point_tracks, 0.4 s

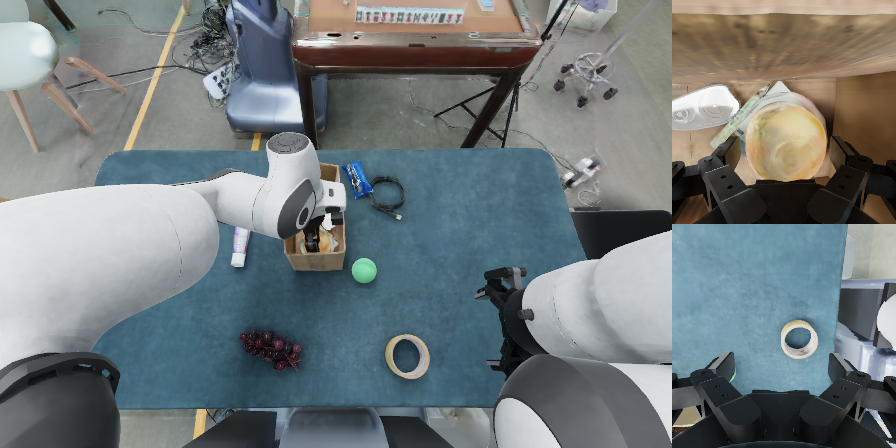R 228 156 432, -2 40 91, -1 91 -40, 85. L -52 41 755, 8 54 84, 5 84 -55, 80. Camera 765, 0 -39 -92
0: (542.1, 320.2, 0.323)
1: (481.6, 292.7, 0.454)
2: (495.7, 367.3, 0.411)
10: (308.5, 213.4, 0.654)
11: (316.1, 256.9, 0.727)
12: (315.7, 223.8, 0.782)

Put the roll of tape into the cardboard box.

0: (609.3, 335.6, 0.316)
1: (535.3, 303.7, 0.447)
2: (538.8, 378.4, 0.406)
10: (305.5, 197.4, 0.584)
11: (314.3, 247.2, 0.657)
12: (313.9, 211.6, 0.711)
